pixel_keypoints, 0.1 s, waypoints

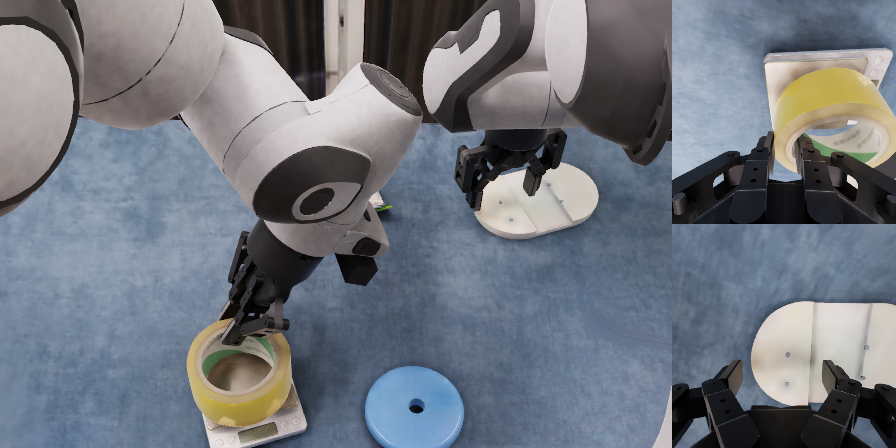R 216 -39 1092, 0 67 74, 94 -25 22, 71. L -110 107 908, -48 68 55, 26 71 -65, 18. Camera 835, 0 -66 -75

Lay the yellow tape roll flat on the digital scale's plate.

R677361512629475512694449512 L451543510403661518400640505
